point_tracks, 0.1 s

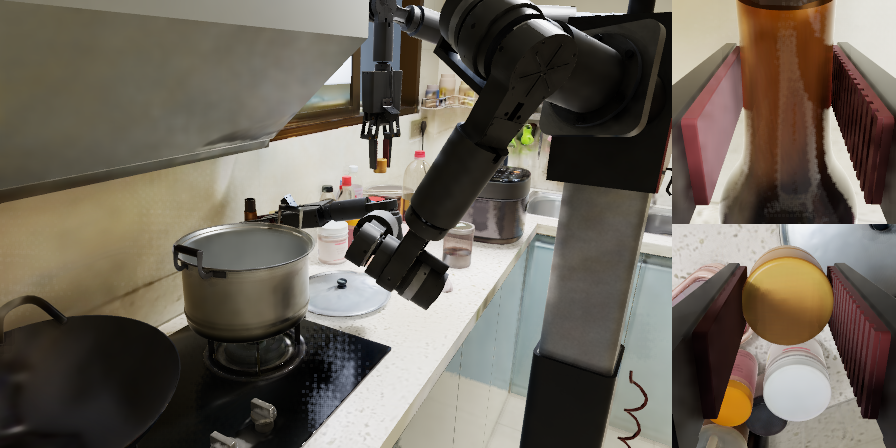R 110 -155 1203, 0 95 32, -84 18 -51, 32. L -213 -2 1203, -89 11 45, 41 -29 87, 34. Camera 529, 0 -95 -31
0: (381.3, 113.0, 1.164)
1: (388.2, 160.9, 1.216)
2: (371.6, 163.3, 1.189)
10: (291.4, 217.7, 1.149)
11: (256.7, 220.1, 1.226)
12: (244.6, 226.4, 1.179)

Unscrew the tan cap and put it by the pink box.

0: (381.2, 113.0, 1.164)
1: (383.1, 161.6, 1.208)
2: (376.8, 162.5, 1.198)
10: (291.3, 219.7, 1.150)
11: (258.5, 221.2, 1.235)
12: (242.8, 229.3, 1.174)
